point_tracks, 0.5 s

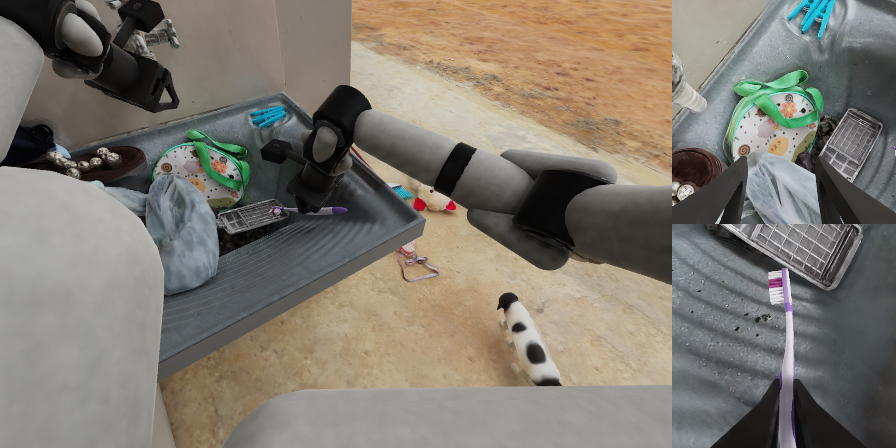R -63 -33 654, -33 50 80, 47 -65 60, 9. L -293 -212 558, 13 1 99, 92 37 -12, 43. Base. Camera 420, -1 -69 -72
0: (322.5, 168.6, 0.558)
1: (300.3, 211.8, 0.646)
2: (308.0, 202.8, 0.663)
10: (103.0, 62.2, 0.439)
11: (177.9, 103.8, 0.554)
12: (145.7, 91.8, 0.561)
base: (0.000, 0.000, 0.000)

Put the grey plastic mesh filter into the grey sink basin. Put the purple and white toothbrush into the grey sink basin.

0: (316.3, 182.0, 0.579)
1: (301.5, 224.0, 0.668)
2: (306.5, 217.6, 0.680)
10: (70.7, 29.7, 0.405)
11: (147.1, 66.4, 0.525)
12: (112.4, 56.3, 0.521)
